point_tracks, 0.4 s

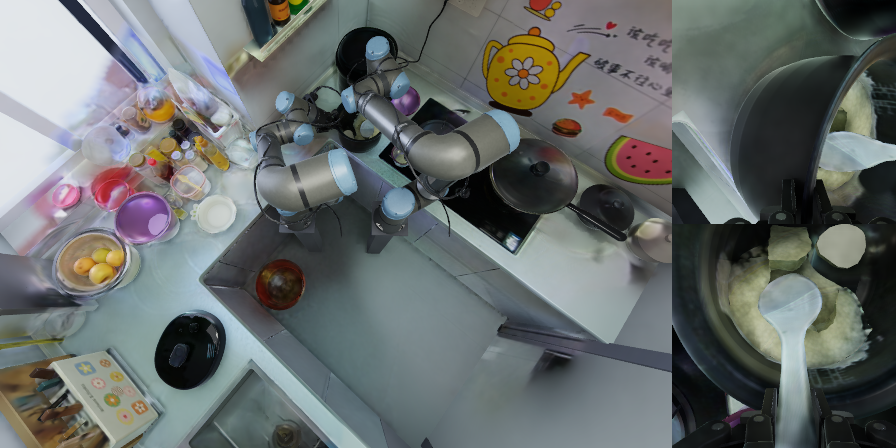R 179 -518 1182, 13 17 98, -73 -65 21, 26. L 7 -438 1220, 63 -2 78, 70 -43 -58, 14. Camera 1207, -3 -26 -97
0: (378.0, 85.8, 1.064)
1: (381.4, 107.1, 1.177)
2: (373.3, 101.2, 1.186)
10: (319.5, 118.5, 1.127)
11: (340.3, 123.6, 1.211)
12: (335.0, 128.4, 1.230)

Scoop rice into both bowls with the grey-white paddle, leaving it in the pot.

0: (379.2, 88.5, 1.082)
1: (380.2, 107.9, 1.197)
2: (376.9, 105.1, 1.201)
10: (319.4, 118.5, 1.127)
11: (339.2, 124.6, 1.215)
12: (336.1, 127.4, 1.226)
